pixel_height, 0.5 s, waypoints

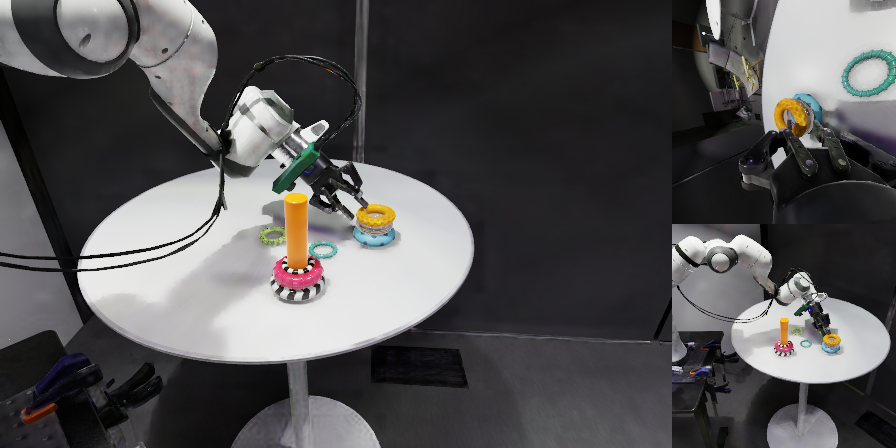R 47 412 813, 71 68 -19, -65 74 17, 39. Camera 482, 0 48 88, 100 0 0

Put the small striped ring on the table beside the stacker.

R336200101465486514500
